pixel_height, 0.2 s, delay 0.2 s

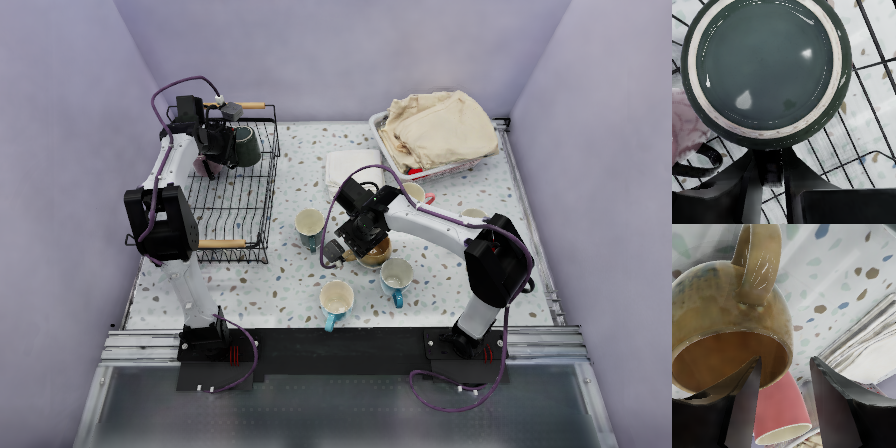R 66 867 457, -17 97 18, -66 -25 71, 42. L -306 821 675, 29 77 57, 90 -3 -43, 13. Camera 957, -1 87 49, 100 1 0

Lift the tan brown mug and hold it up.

R363235065500500500458 L238164090504500501487
